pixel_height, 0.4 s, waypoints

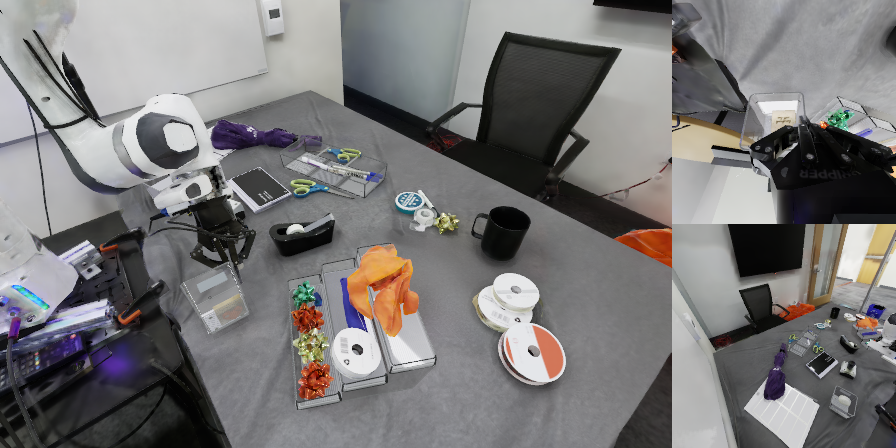R -221 514 427, 24 85 -46, 88 1 48, 3. Camera 603, -3 67 75, 100 5 0

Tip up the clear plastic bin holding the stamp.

R253294076467517483497
